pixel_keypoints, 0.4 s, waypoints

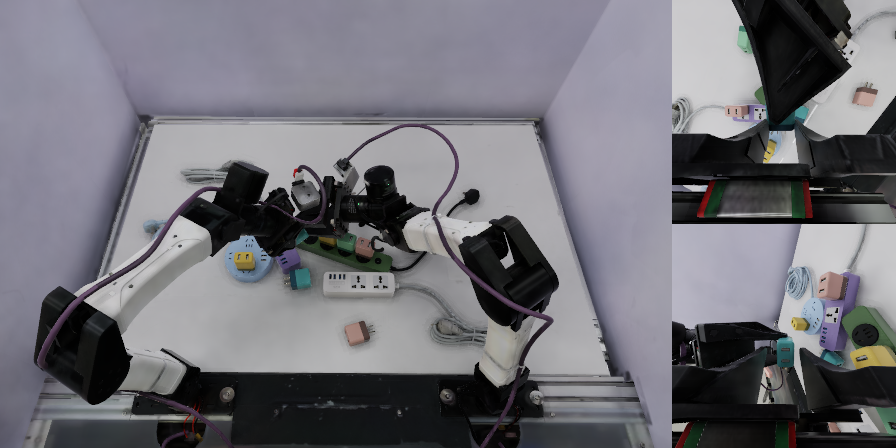R -70 0 911, -95 -3 31, 29 29 91, 52. L -99 23 905, 57 6 82, 51 76 -41, 41. Camera 934, -1 -52 -85

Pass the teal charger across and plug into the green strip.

R518509506457500510469512503 L410513500455522509450511491
